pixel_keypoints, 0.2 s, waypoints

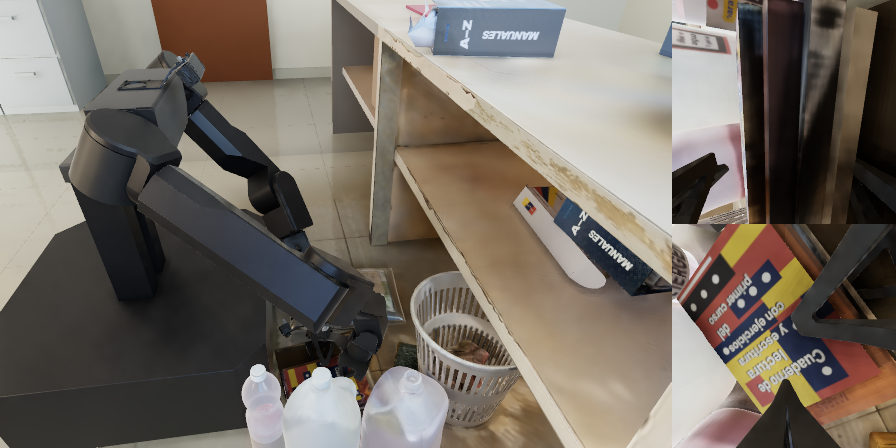R 19 358 997, -35 78 52, 33 -42 85, 0. L -36 354 1064, 7 91 -42, -18 42 89, 96. Camera 573, 0 -83 -56

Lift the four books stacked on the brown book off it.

R528677500 L484634507485707502490701516
